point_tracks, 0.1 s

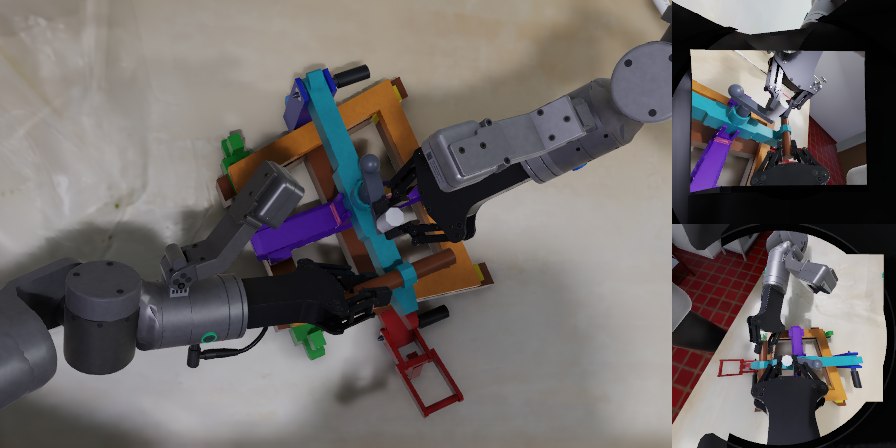R 51 -4 722, -76 39 51, -39 -91 12, 18. L 37 62 747, 89 -6 45, 42 50 -76, 17. Camera 848, 18 -23 -96
0: (505.4, 163.2, 0.660)
1: (399.9, 238.4, 0.719)
2: (383.5, 200.8, 0.724)
10: (257.5, 301.9, 0.693)
11: (384.1, 300.0, 0.733)
12: (366.6, 278.1, 0.761)

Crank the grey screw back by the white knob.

0: (515.8, 157.8, 0.659)
1: (406.5, 227.8, 0.718)
2: (395.4, 202.7, 0.722)
10: (258.9, 300.8, 0.690)
11: (383.2, 294.7, 0.734)
12: (371.8, 280.4, 0.752)
